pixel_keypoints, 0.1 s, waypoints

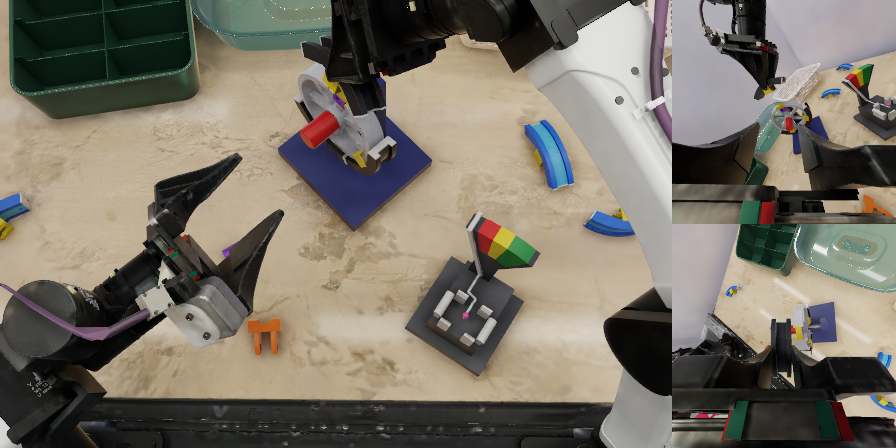R 10 -150 634, -59 -10 80, 77 -38 51, 30. L -77 -27 626, 78 -62 5, 56 74 37, 61. Camera 848, -1 -33 -94

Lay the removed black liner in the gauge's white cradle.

R621243492497279477524278476 L325558457462484458408383418
